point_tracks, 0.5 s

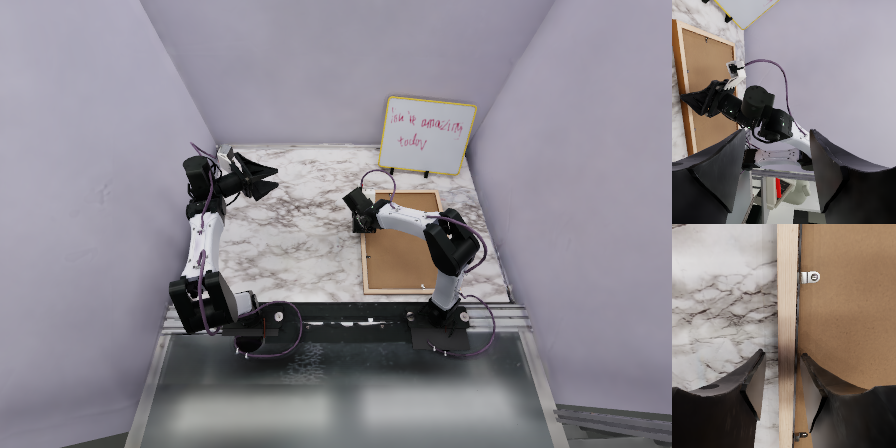R 95 14 1055, -3 -1 100, 100 1 3, 34. L -183 -136 803, 78 -47 41, 14 -50 -85, 60. Camera 959, 1 -49 -87
0: (365.4, 228.8, 0.935)
1: (354.2, 227.8, 1.055)
2: (368.4, 227.9, 1.056)
10: (233.4, 194.4, 0.754)
11: (271.6, 167.2, 0.769)
12: (273.1, 185.2, 0.837)

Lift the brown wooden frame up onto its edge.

0: (366.1, 230.3, 0.939)
1: (359.7, 229.2, 1.058)
2: (365.0, 229.3, 1.059)
10: (233.5, 194.5, 0.754)
11: (271.6, 167.2, 0.769)
12: (273.1, 185.4, 0.837)
